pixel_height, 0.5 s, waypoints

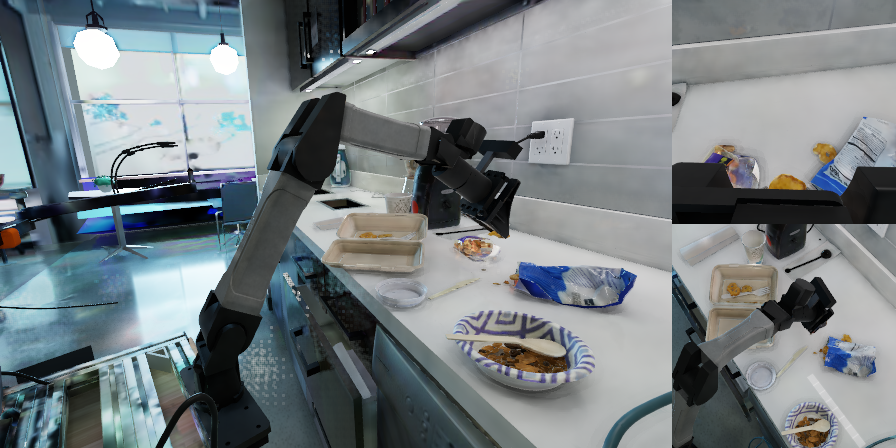R 329 193 681, 79 58 19, 21 4 -98, 40. Camera 283, -1 23 97, 100 4 0

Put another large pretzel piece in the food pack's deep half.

R465219108501488498498
